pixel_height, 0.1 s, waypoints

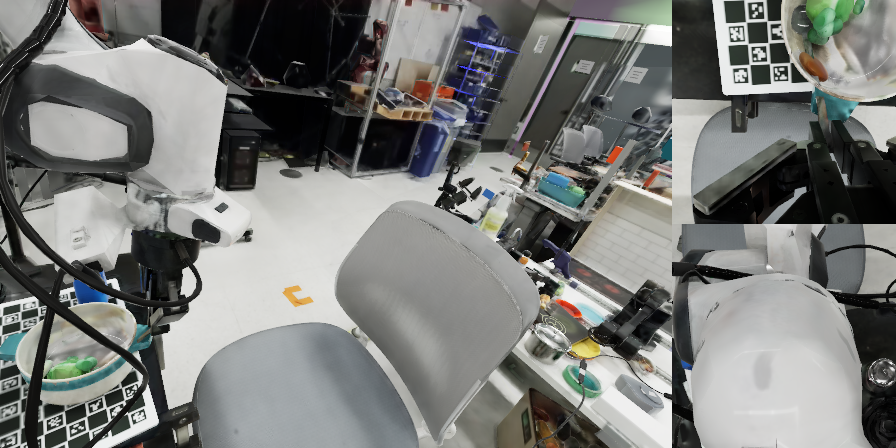R -163 386 322, -9 99 -7, -58 1 82, 13. Camera 657, 11 49 87, 98 -22 0

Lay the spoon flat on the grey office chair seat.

R159307299500500500487
